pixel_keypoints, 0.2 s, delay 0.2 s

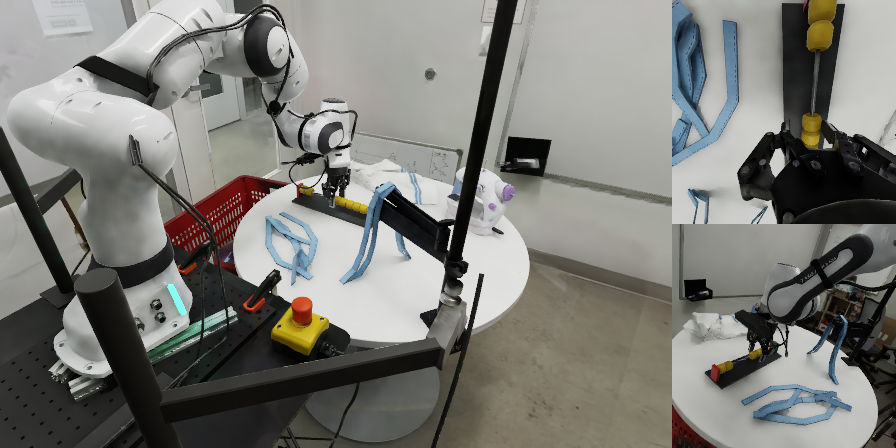R 5 -78 1309, 3 81 59, 57 -49 65, 57. Camera 687, 0 -84 -54

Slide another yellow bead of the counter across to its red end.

R500418508496471510507458505
